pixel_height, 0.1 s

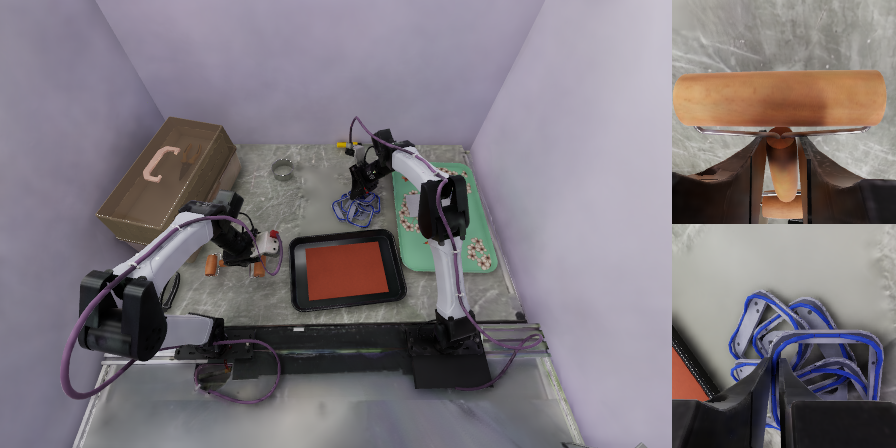R 77 803 585, -68 73 7, 53 42 74, 9. L -235 770 331, 34 94 1, 5 -1 -100, 23. Camera 862, 2 86 50, 100 -2 0

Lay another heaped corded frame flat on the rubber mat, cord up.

R354191080500500500491 L247259092500500500477
